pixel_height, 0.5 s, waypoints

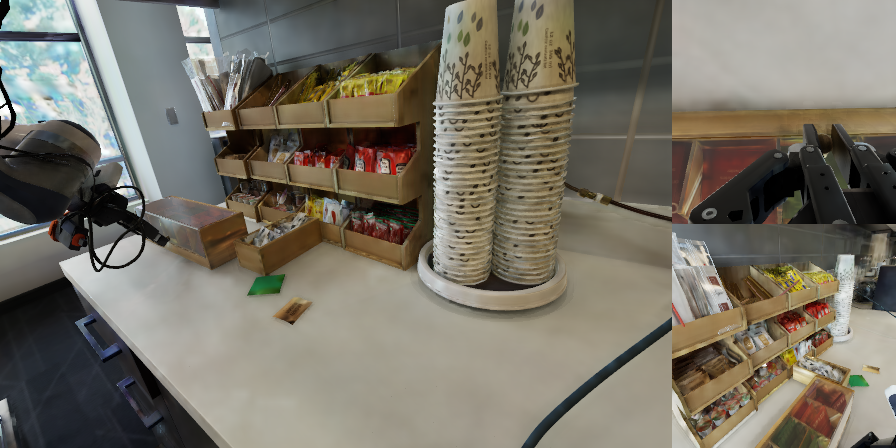R -461 282 715, 35 82 45, -78 -2 63, 17. Camera 329, -5 38 92, 99 12 0

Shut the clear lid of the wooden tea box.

R121256047490500506483
